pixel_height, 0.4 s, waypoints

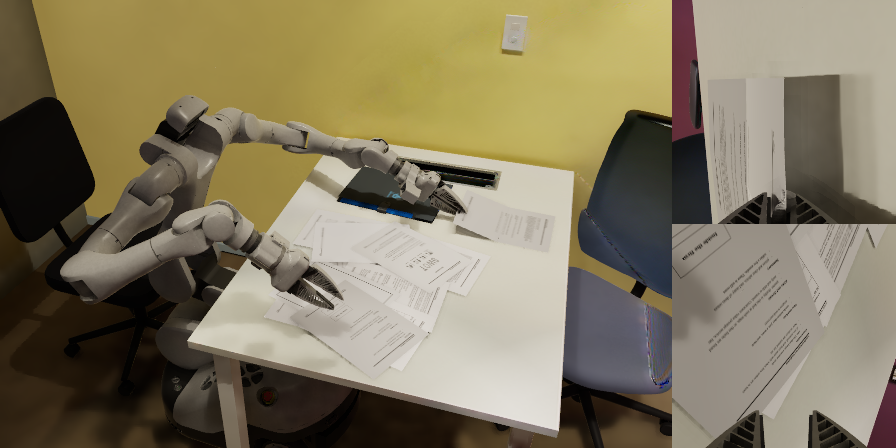R -5 1022 1177, 74 67 -2, 66 -73 15, 26. L 401 1138 1736, 83 47 -29, -42 88 22, 9. Camera 1175, 0 56 83, 100 0 0

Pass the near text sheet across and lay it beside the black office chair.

R334300153500500500501 L462213030500500505491
